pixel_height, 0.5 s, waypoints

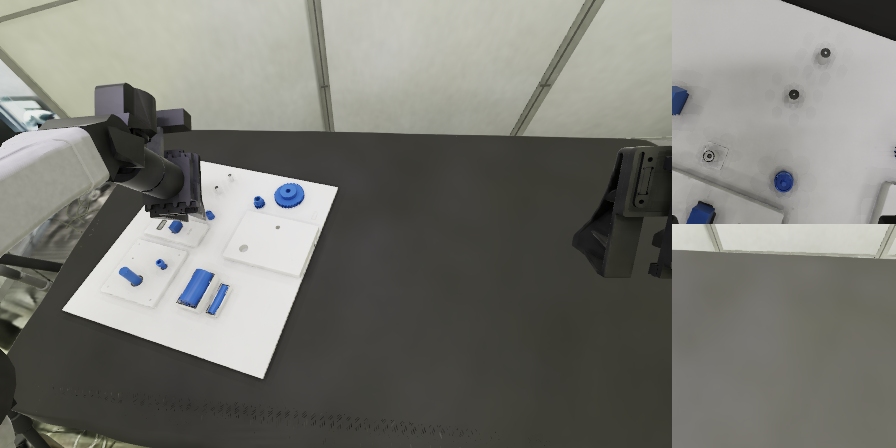R 261 288 165, 2 65 76, 100 0 -3, 73. L -283 457 343, -3 88 47, 100 0 6, 30. Camera 526, -5 82 57, 100 6 0

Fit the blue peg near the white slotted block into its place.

R623243237500500500501 L202209045500500500499
